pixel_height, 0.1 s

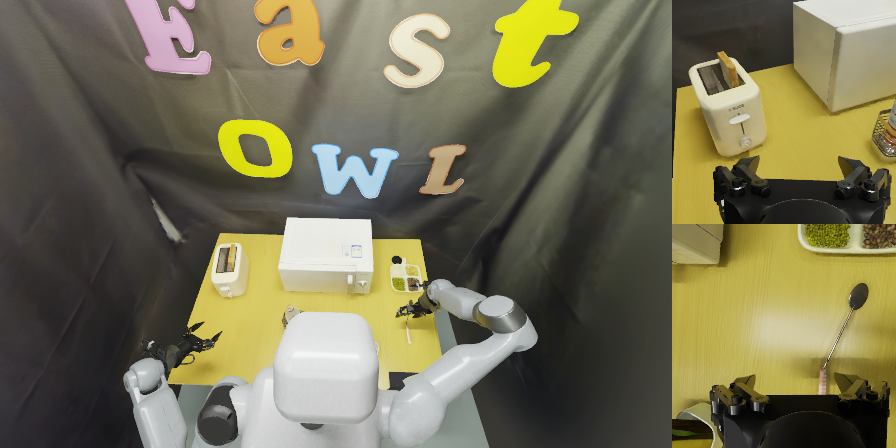R 324 1297 482, -29 96 3, 95 29 9, 89. L -490 1151 385, 33 58 75, 91 2 -42, 89. Camera 1382, 0 78 62, 100 0 0

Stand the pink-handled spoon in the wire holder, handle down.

R408319071491502488500
